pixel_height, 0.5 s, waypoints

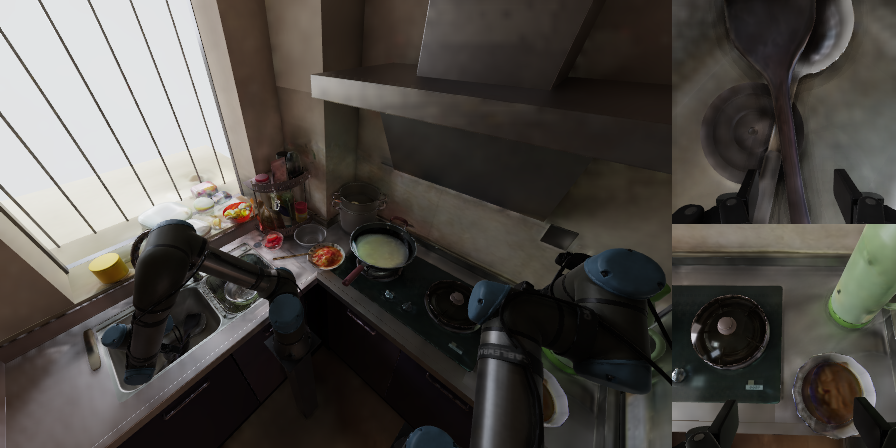R 514 554 347, 31 88 36, 76 0 -65, 87. L -725 1109 499, 12 95 28, 99 -9 -10, 60. Camera 1176, 0 62 78, 100 0 0

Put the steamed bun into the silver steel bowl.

L165333244499503502501
